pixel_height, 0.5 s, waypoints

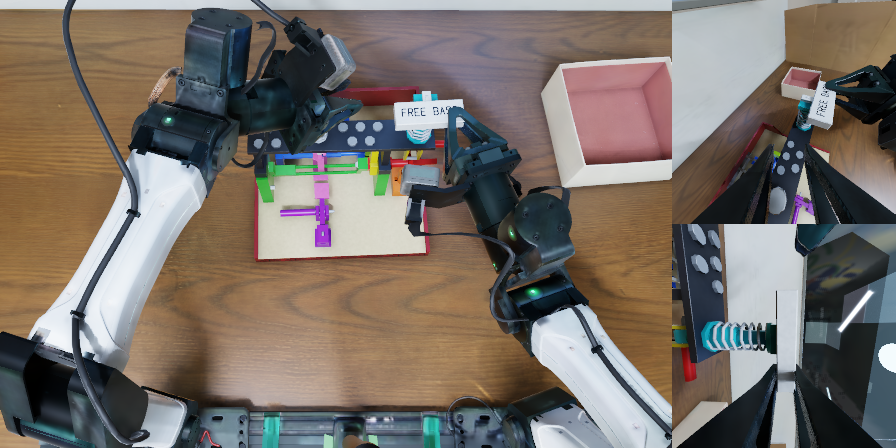R 150 613 344, -31 -2 95, -2 -100 -3, 16. L 15 596 367, 81 44 39, 43 0 -90, 31. Camera 900, 0 95 32, 100 0 0

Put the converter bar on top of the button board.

R453106286496500501485 L347097305500500500500
